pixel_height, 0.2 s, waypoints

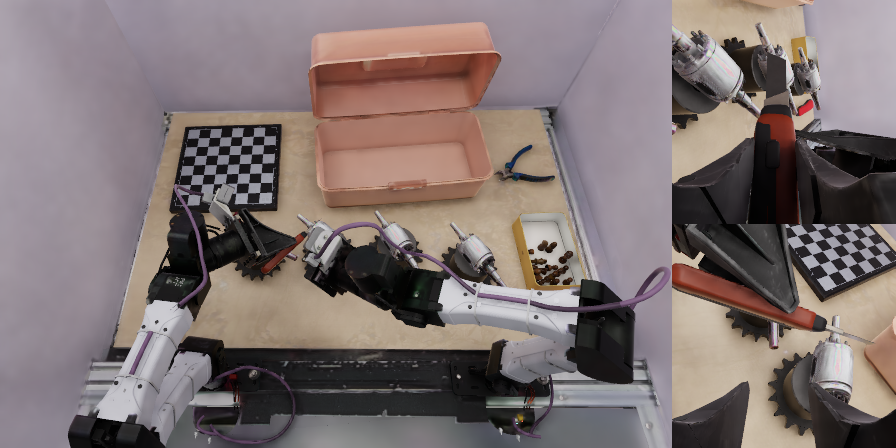R -56 776 332, -74 38 56, 52 -21 83, 44. L -122 766 371, 76 30 57, 44 -89 -12, 31. Camera 977, -2 88 47, 100 3 0

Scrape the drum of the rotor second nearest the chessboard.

R351258170480517499501 L293234197499497503469
